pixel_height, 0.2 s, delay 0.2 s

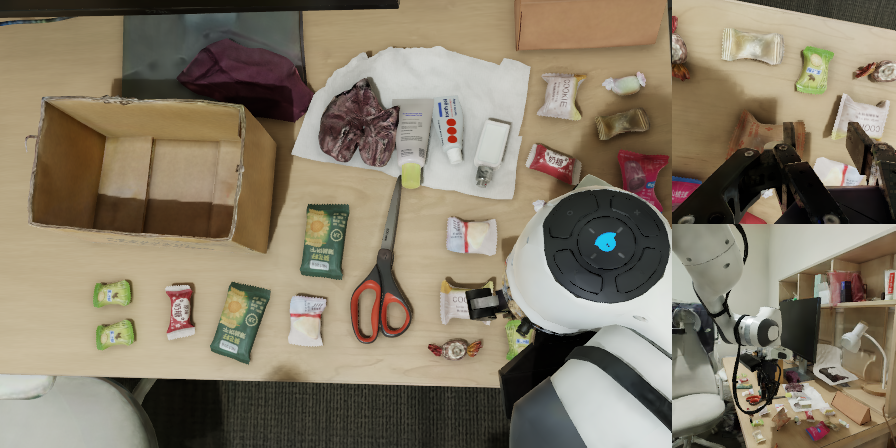R 91 769 46, -1 100 -4, -99 -1 -14, 43. Camera 868, -15 97 17, 99 15 0

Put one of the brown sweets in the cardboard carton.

R572306097506496500501
